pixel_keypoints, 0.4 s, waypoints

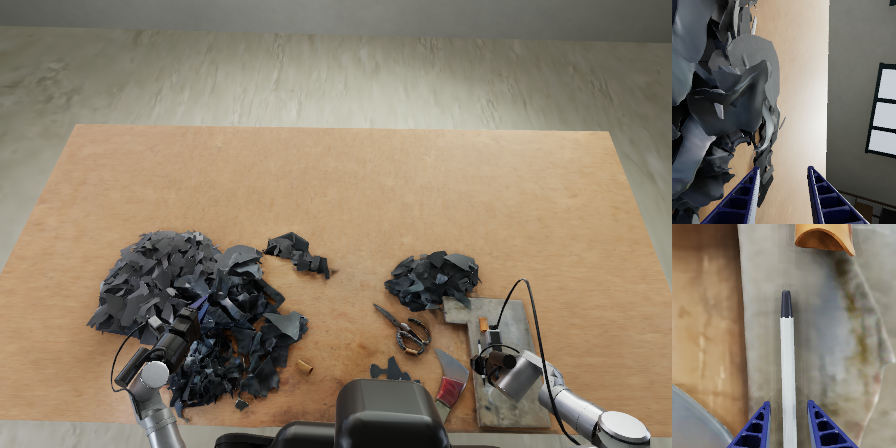R 471 444 1245, 2 16 99, 100 4 -3, 26. L -399 238 1185, 20 -58 79, 9 -79 -60, 33. Camera 1333, 0 -49 -87

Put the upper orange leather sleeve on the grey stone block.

R659714466635703469653703470 L351663500369605498371626502
